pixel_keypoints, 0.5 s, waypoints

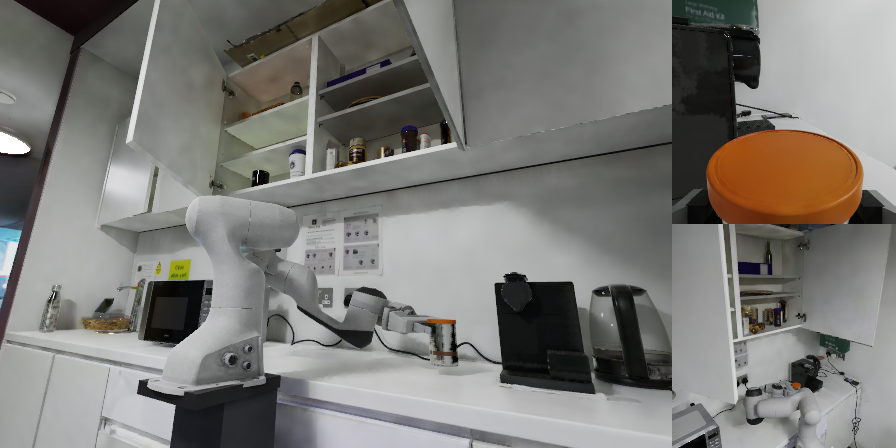R 283 293 901, 61 1 -79, -78 -18 -61, 72. Camera 158, 3 -97 25

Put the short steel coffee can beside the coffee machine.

R571653474614670465595671471
